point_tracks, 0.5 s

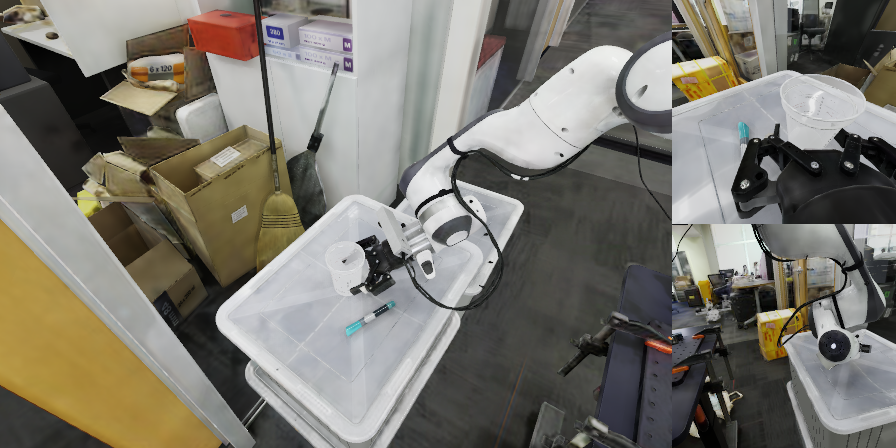R 26 130 853, -85 48 22, -20 -67 71, 89. Camera 729, -5 -72 -70
0: (390.4, 254.9, 0.827)
1: (351.9, 295.6, 0.815)
2: (342.2, 260.7, 0.892)

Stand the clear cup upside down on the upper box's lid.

0: (389.0, 256.5, 0.834)
1: (350.4, 296.4, 0.824)
2: (341.8, 261.6, 0.902)
